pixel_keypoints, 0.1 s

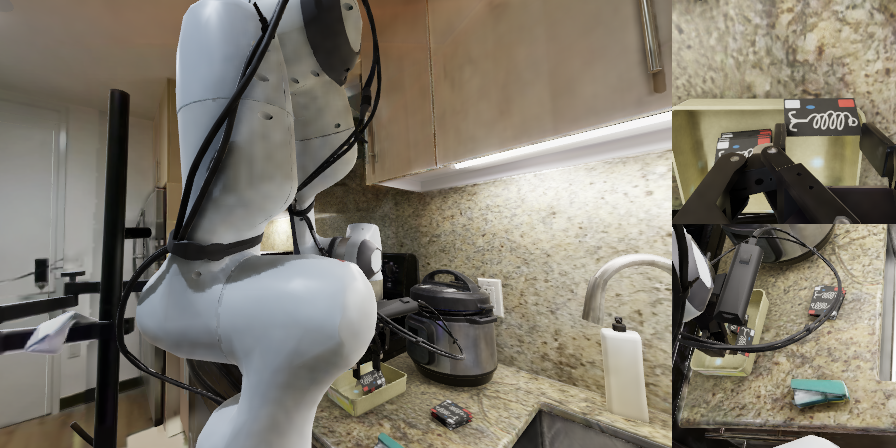R 73 346 637, 3 100 -4, -82 0 -58, 55. Camera 404, -4 -100 6

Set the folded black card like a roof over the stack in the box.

R532628542543695539523707544
